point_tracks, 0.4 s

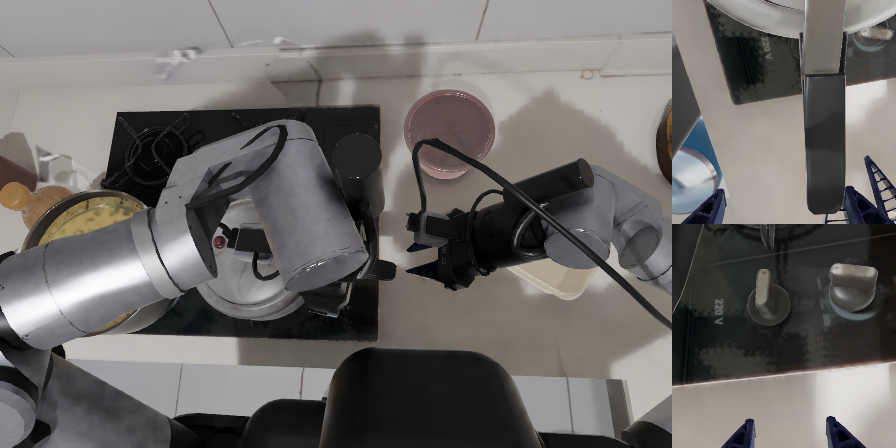R 125 60 765, -65 25 72, 9 -91 40, 35. L 10 67 618, 9 29 95, 20 -94 27, 59. Camera 863, -10 -27 -96
0: (473.9, 244.2, 0.679)
1: (411.0, 275.9, 0.754)
2: (411.8, 244.4, 0.776)
10: (334.6, 253.2, 0.504)
11: (349.0, 245.6, 0.629)
12: (337.2, 303.2, 0.608)

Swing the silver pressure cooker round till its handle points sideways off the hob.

done
